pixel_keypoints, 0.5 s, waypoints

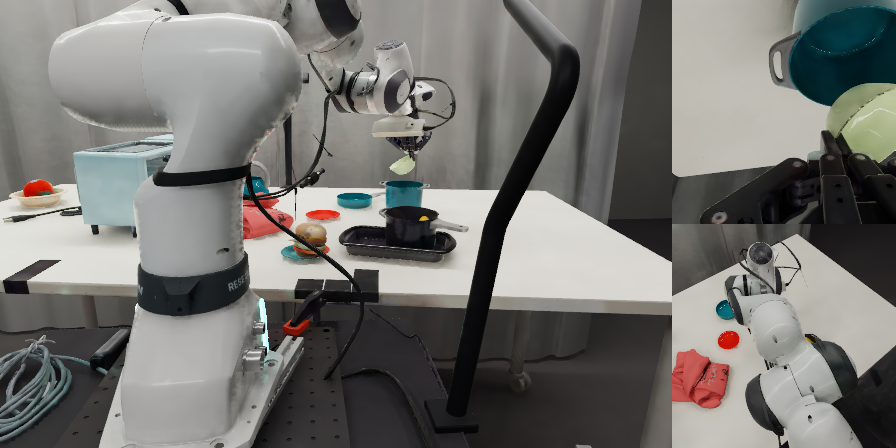R 222 -196 1294, 29 66 70, -90 -7 43, 3. Camera 338, 0 -96 -28

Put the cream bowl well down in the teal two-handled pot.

R569364506578415504574415501
